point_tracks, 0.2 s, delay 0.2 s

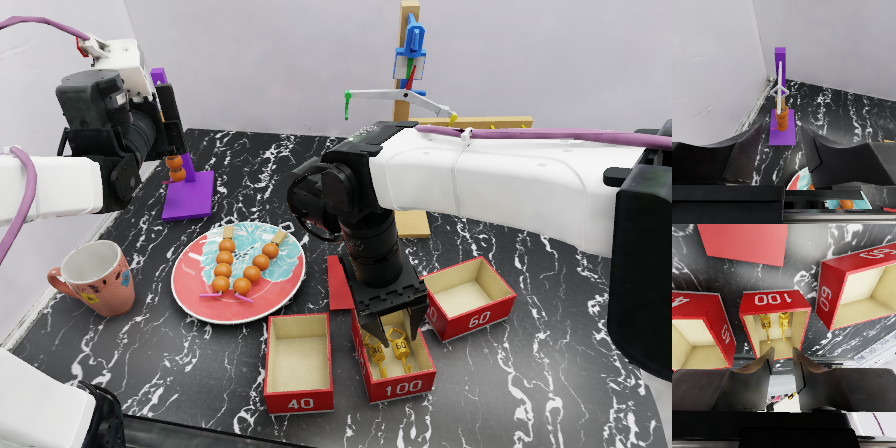R 76 132 547, 21 65 73, 95 -31 0, 30. L -285 -147 673, -15 -55 82, 99 -13 10, 61. Camera 552, -2 -73 -68
0: (384.1, 275.2, 0.459)
1: (377.3, 334.4, 0.547)
2: (414.9, 322.1, 0.547)
10: (136.1, 163.3, 0.575)
11: (180.2, 127.4, 0.677)
12: (126.9, 132.9, 0.669)

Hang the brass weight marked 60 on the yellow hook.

0: (388.9, 291.8, 0.493)
1: (382.5, 345.0, 0.581)
2: (417.2, 334.2, 0.580)
10: (136.1, 163.3, 0.575)
11: (180.6, 127.4, 0.678)
12: (126.7, 132.9, 0.670)
